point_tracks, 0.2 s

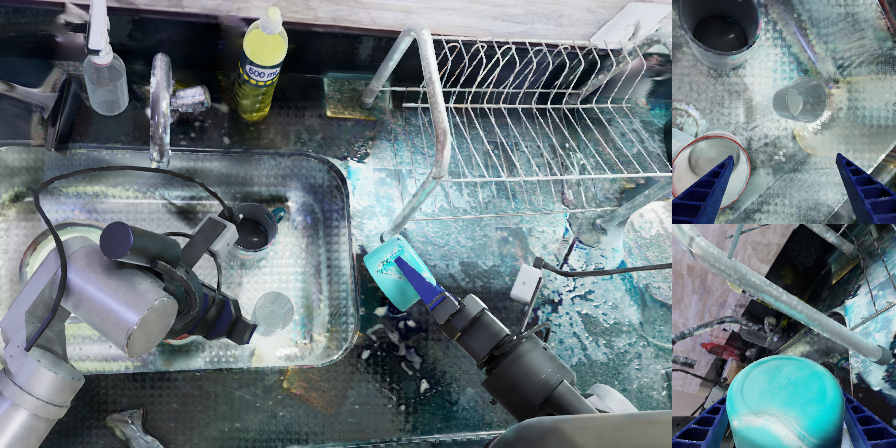R 94 54 837, -63 -71 31, 30 15 94, 83. L -150 114 884, 26 14 95, 86 41 -30, 86. Camera 1031, 23 -32 -92
0: (474.7, 338.5, 0.799)
1: (401.4, 262.0, 0.789)
2: (416.8, 269.6, 0.885)
10: (180.8, 307.4, 0.770)
11: (257.0, 327.0, 0.869)
12: (192.9, 291.4, 0.900)

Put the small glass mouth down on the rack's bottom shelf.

0: (512.0, 338.2, 0.808)
1: (440.0, 262.0, 0.814)
2: (466.4, 261.3, 0.891)
10: (230.4, 291.1, 0.806)
11: (279.4, 323.0, 0.914)
12: (212.8, 291.1, 0.929)
